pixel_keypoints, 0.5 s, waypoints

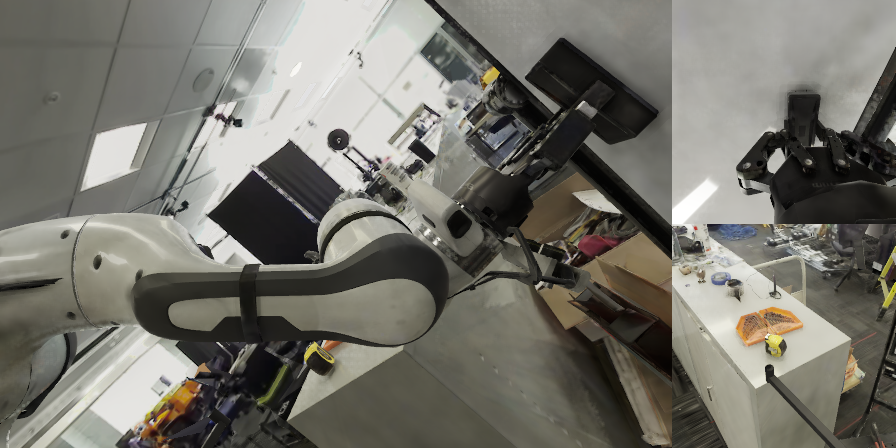R 266 -130 365, 63 -75 -17, 20 -5 98, 49. Camera 317, -75 -66 -7

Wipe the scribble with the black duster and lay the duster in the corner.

R622480673692373740685378620
